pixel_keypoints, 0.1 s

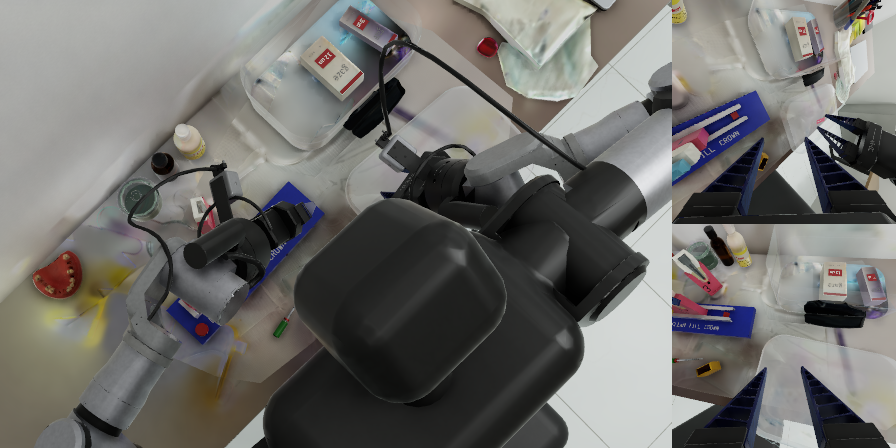R 94 -70 1369, -51 -14 85, 57 -80 21, 50. L -63 -17 1318, 40 -36 84, 75 -41 -53, 61. Camera 1439, 0 -19 -98

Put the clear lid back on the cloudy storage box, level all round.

R610455502555465503574417500 L436538506492472499456506505
